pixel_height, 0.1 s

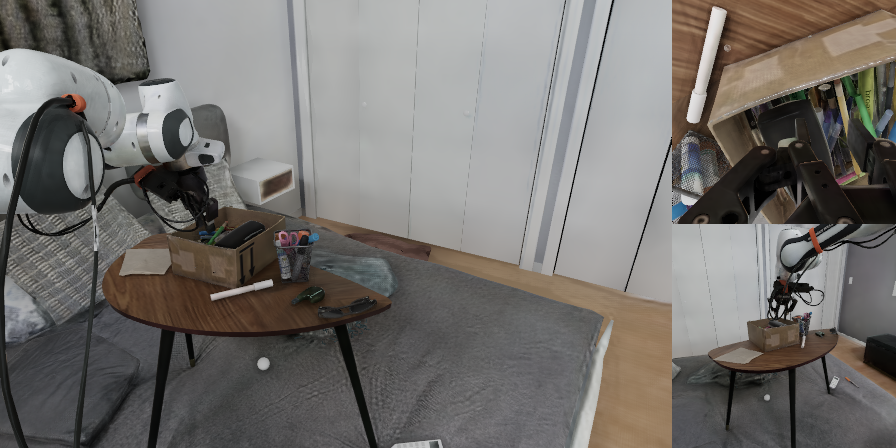R -311 439 994, 10 97 21, -74 -7 67, 35. Camera 584, 0 40 91, 100 1 0

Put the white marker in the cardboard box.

R201239136504523509500
